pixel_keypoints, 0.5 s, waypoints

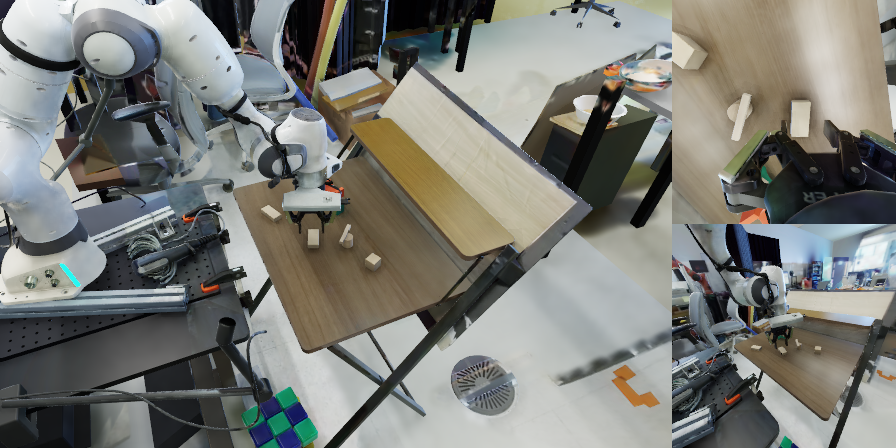R -65 14 1240, 0 74 67, -100 1 -2, 57. Camera 891, 0 -74 -68

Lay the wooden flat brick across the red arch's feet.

R475468517493518515462520516
